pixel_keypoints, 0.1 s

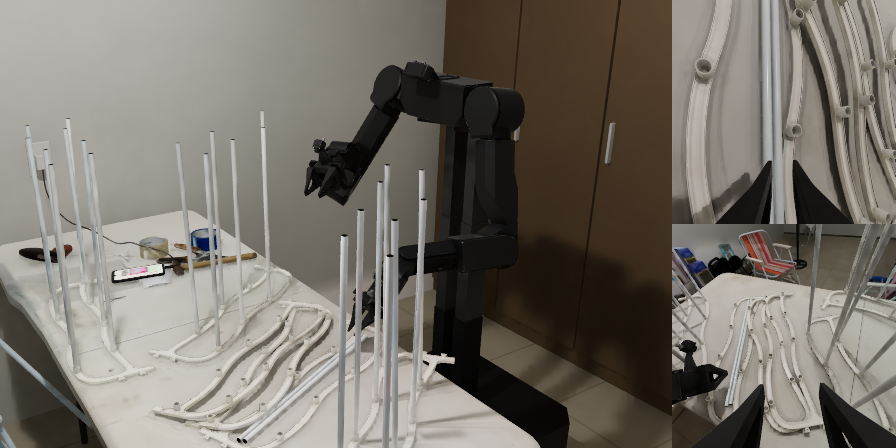R -59 -85 1894, -45 70 -55, -85 -14 51, 42. L 45 266 1768, -57 82 2, -78 -55 32, 16. Camera 921, 0 -94 -34

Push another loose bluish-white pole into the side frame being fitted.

R496399497487442494465437495 L544602501512655500520665502
